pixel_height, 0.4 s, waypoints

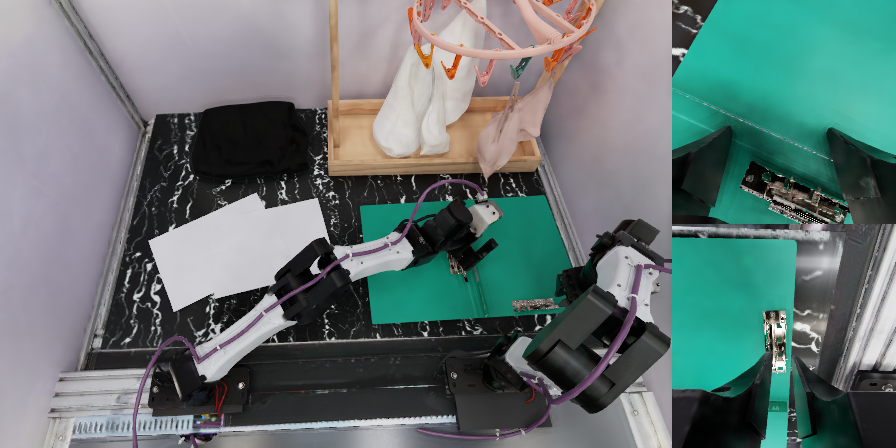R 479 824 263, 28 96 2, 7 0 -100, 20. L 317 878 432, 77 50 39, 46 0 -89, 91. Camera 899, -1 88 48, 100 1 0

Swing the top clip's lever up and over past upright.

R565299075499501500499 L489233053507504486501
